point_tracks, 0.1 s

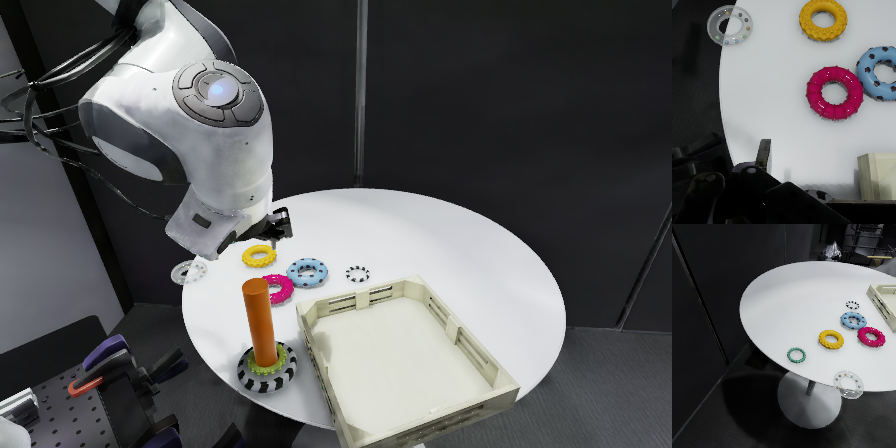R -152 42 589, -16 44 88, 95 -16 26, 88. Camera 536, 0 -87 -49
0: (239.2, 216.4, 0.483)
1: (211.3, 255.3, 0.575)
2: (277.0, 243.8, 0.603)

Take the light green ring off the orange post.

0: (236.3, 225.8, 0.444)
1: (206.0, 263.8, 0.537)
2: (276.5, 251.6, 0.564)
